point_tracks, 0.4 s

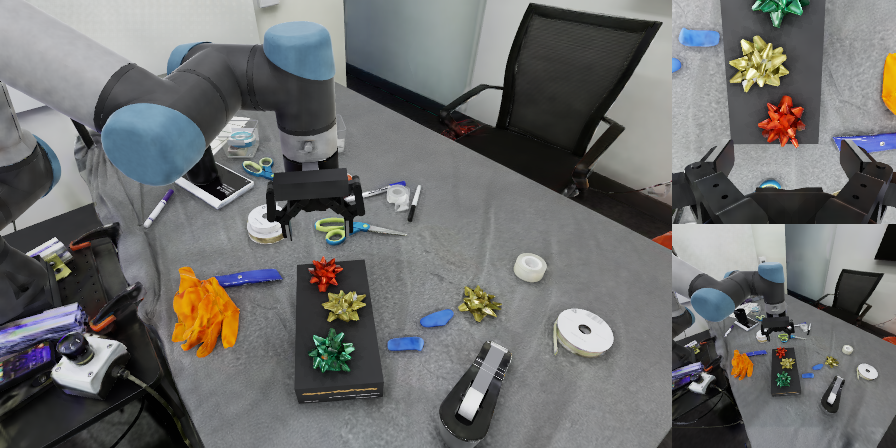R -28 14 617, 4 74 67, -100 7 -2, 85. Camera 601, -5 -74 -67
0: (312.0, 170.4, 0.537)
1: (350.8, 230.4, 0.618)
2: (285.7, 235.1, 0.616)

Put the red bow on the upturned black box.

0: (297.3, 131.1, 0.477)
1: (342.7, 203.1, 0.558)
2: (270.5, 208.6, 0.556)
